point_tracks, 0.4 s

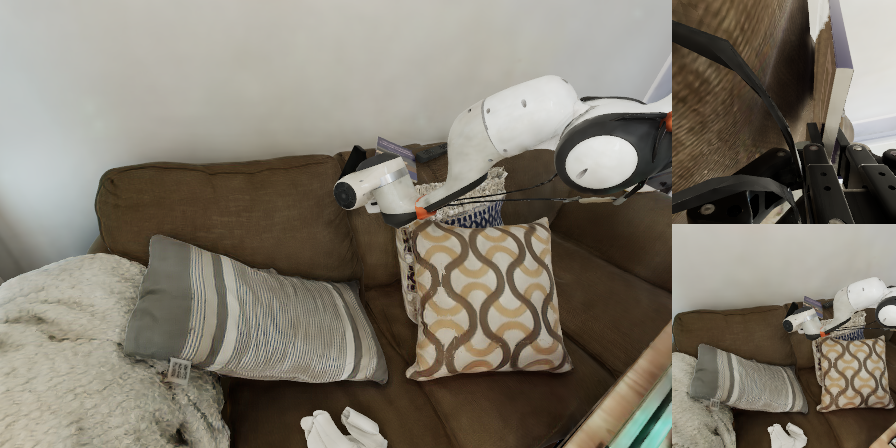R 190 -174 997, 50 -31 81, 39 -75 -53, 12. Camera 947, 5 -82 -57
0: (380.0, 178.0, 0.900)
1: (391.6, 175.0, 1.005)
2: (396.4, 166.8, 0.989)

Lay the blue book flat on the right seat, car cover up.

0: (381.8, 163.7, 0.848)
1: (394.3, 160.7, 0.952)
2: (397.4, 155.1, 0.941)
